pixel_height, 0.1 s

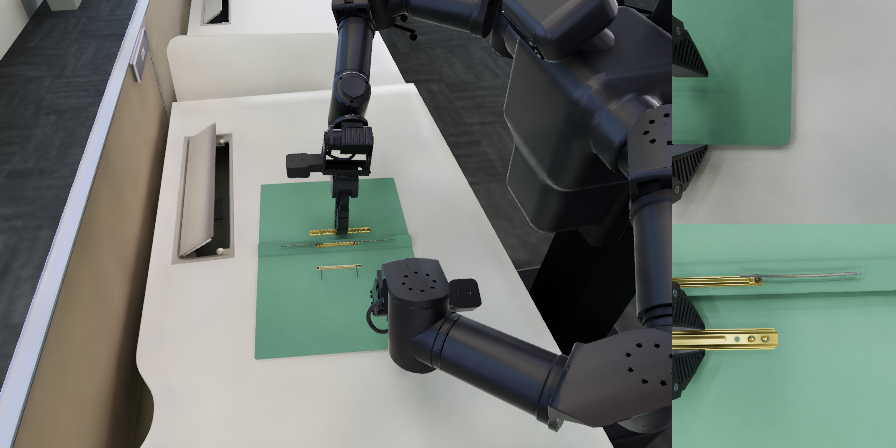R 11 818 824, -4 100 -1, -8 0 100, 16. L 116 815 531, -3 94 34, 7 34 -94, 54. Camera 833, 0 70 71, 100 0 0

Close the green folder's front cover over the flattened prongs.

R341228013500500500493 L396330028513500501500
